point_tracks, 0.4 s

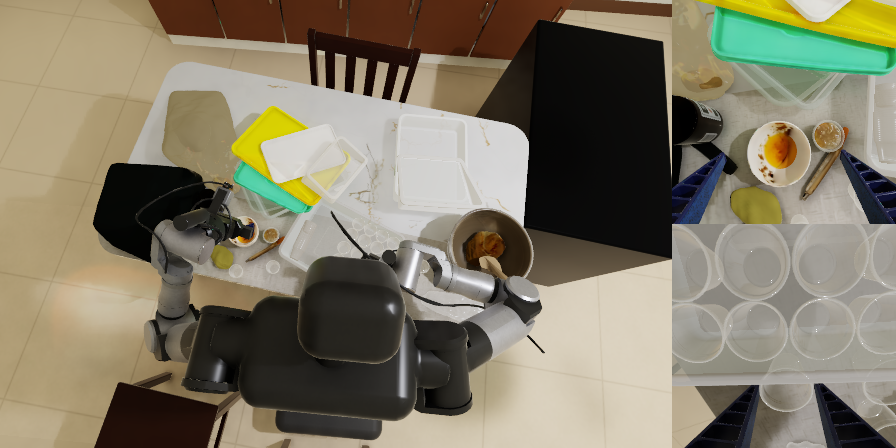R 182 186 1159, -5 27 96, 53 -81 26, 49. L -301 -16 1080, 19 -24 95, 94 34 -10, 103. Camera 1201, 1 -30 -95
0: (400.5, 276.7, 1.044)
1: (386.8, 290.6, 1.150)
2: (397.3, 272.5, 1.168)
10: (216.4, 228.6, 0.966)
11: (255.1, 225.4, 1.074)
12: (218.0, 211.7, 1.086)

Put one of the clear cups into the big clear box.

0: (400.4, 277.0, 1.044)
1: (387.4, 289.6, 1.152)
2: (396.5, 274.0, 1.167)
